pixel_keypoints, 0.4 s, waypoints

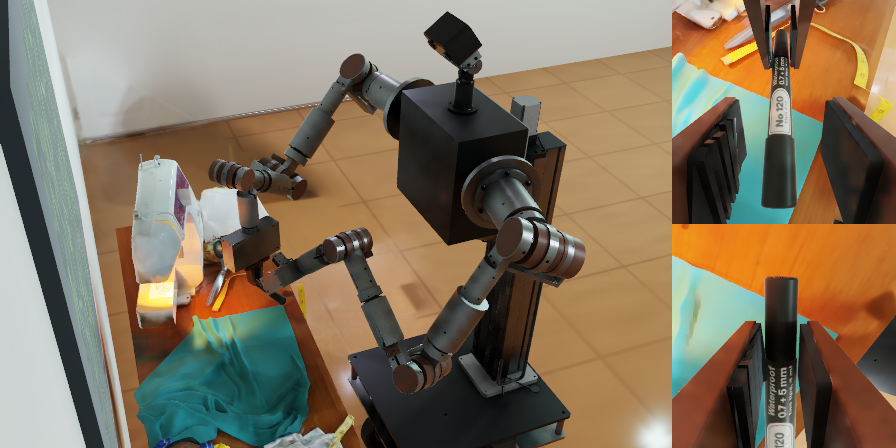R -204 134 1915, 2 84 55, 72 -39 57, 14. L -145 136 1843, -49 28 82, 73 -38 57, 33. Base. Camera 1297, 0 -83 -56

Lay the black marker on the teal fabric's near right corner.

R416521500416582502423577498 L454579519440590516425601519 B500500500
